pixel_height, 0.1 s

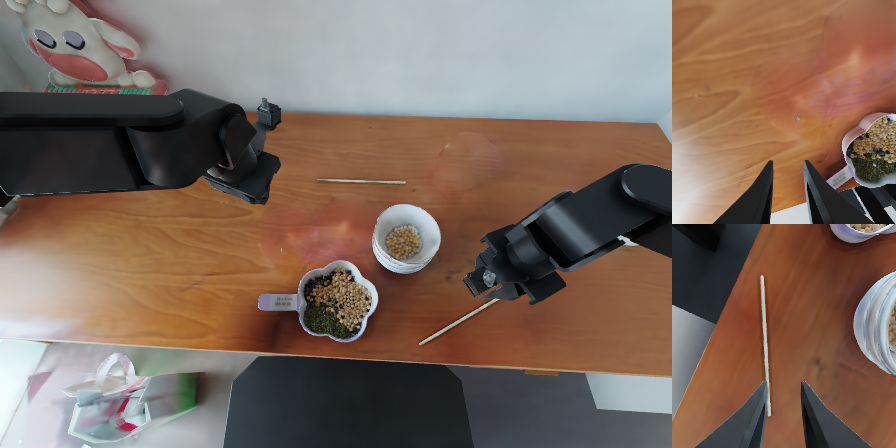R 228 456 144, -24 97 -10, -43 -1 90, 25. L -130 399 279, 6 99 13, 90 0 -43, 23. Base. Camera 567, 0 87 49, 100 0 0

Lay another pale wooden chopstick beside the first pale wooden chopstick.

R482297097499497502501 L257195168500500500501 B500500500
